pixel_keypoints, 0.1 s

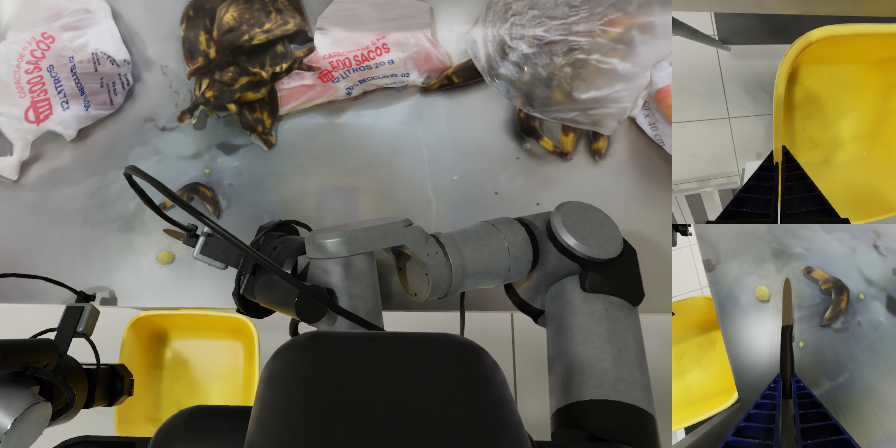R -128 50 830, -54 -5 84, 34 -92 17, 12. L -317 233 905, 20 13 97, 98 -2 -19, 5. Camera 861, -3 -21 -98

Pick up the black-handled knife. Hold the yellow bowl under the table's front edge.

R443571517401566517406546514 L244724509298710509286710508
